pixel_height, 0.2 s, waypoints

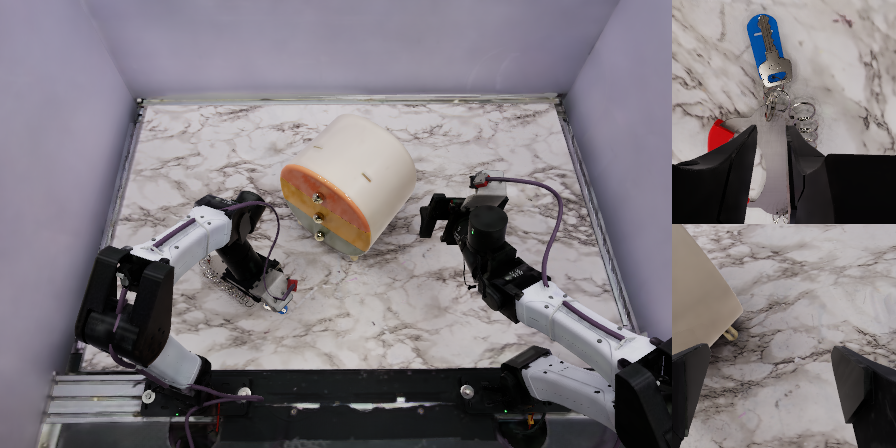R 220 809 492, -13 30 95, 98 17 8, 91. L -167 921 371, 29 93 -23, -61 0 -79, 24. Camera 965, 0 87 49, 100 0 0

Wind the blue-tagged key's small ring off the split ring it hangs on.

R447210156 L258289035500500500499
